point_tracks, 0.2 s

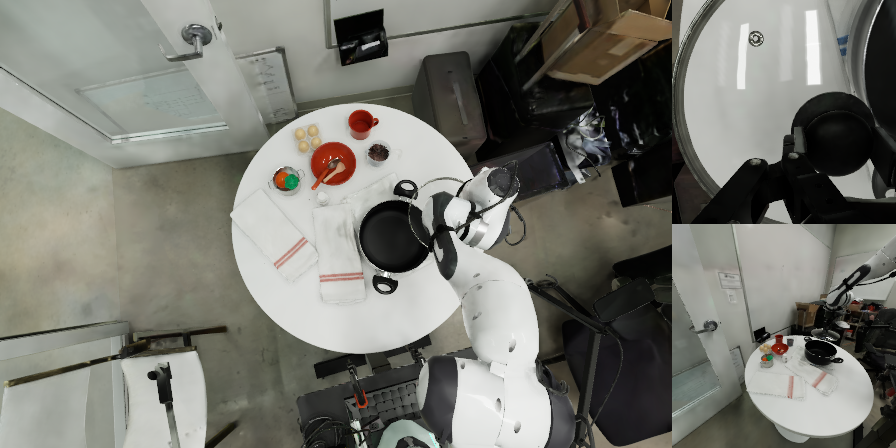R 348 -36 1101, 0 16 99, -99 10 -2, 47. Camera 1287, -1 -17 -99
0: (465.8, 203.4, 0.983)
1: (462.7, 211.0, 1.102)
2: (440.8, 213.2, 1.101)

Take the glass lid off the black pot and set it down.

0: (482.8, 190.9, 0.980)
1: (471.5, 201.1, 1.099)
2: (462.9, 202.1, 1.098)
